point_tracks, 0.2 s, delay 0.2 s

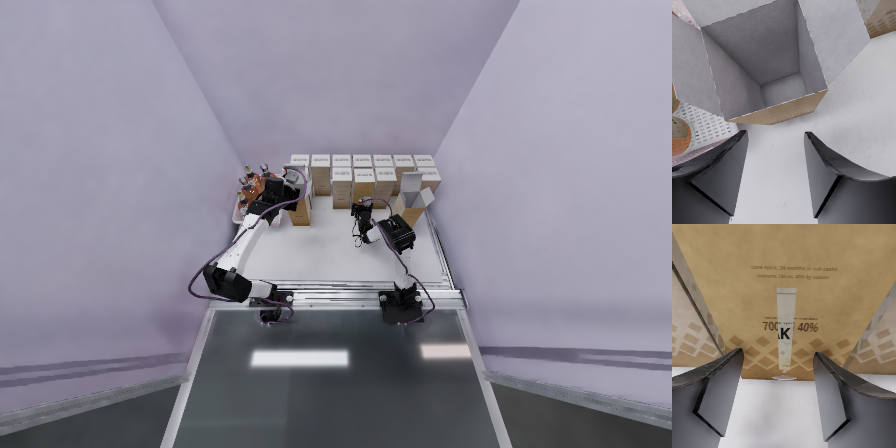R 140 -108 1108, -2 -81 58, 100 0 3, 61. L -205 -108 862, 18 -39 90, 95 30 -6, 49. Camera 956, 1 -53 -85
0: (361.8, 222.1, 1.038)
1: (352.9, 205.6, 1.107)
2: (366.6, 205.7, 1.109)
10: (279.5, 208.7, 0.753)
11: (298.5, 202.6, 0.860)
12: (284.3, 198.2, 0.864)

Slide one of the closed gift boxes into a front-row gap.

0: (363.0, 220.8, 1.046)
1: (354.3, 204.3, 1.113)
2: (368.0, 204.4, 1.115)
10: (270.9, 198.1, 0.727)
11: (286.8, 193.8, 0.842)
12: (273.0, 193.5, 0.842)
